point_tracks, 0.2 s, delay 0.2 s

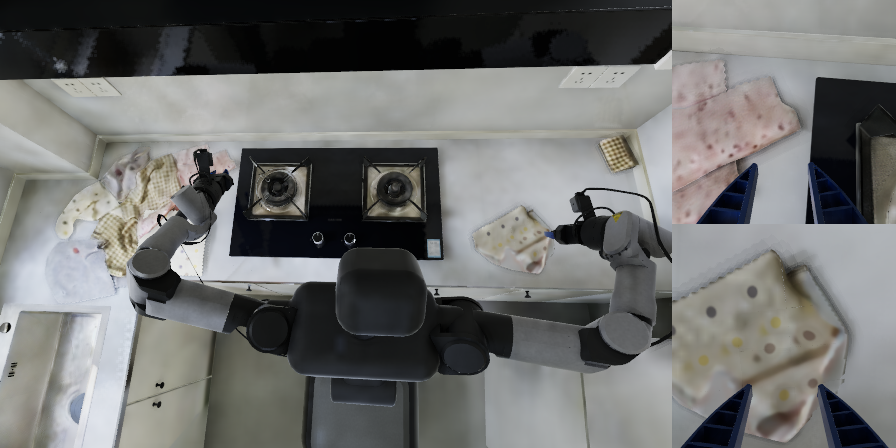R 670 31 1055, -2 0 100, 100 -5 2, 44. L -404 -178 1202, -4 -50 86, 99 -11 -2, 33. Camera 1196, -7 -28 -96
0: (584.3, 235.2, 0.935)
1: (544.8, 234.5, 1.054)
2: (565.4, 233.5, 1.055)
10: (210.7, 187.0, 1.099)
11: (227.8, 172.1, 1.202)
12: (212.7, 173.9, 1.203)

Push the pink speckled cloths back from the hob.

0: (584.3, 235.2, 0.935)
1: (544.6, 234.5, 1.054)
2: (565.6, 233.5, 1.055)
10: (212.2, 186.5, 1.102)
11: (229.4, 171.4, 1.205)
12: (214.1, 173.3, 1.207)
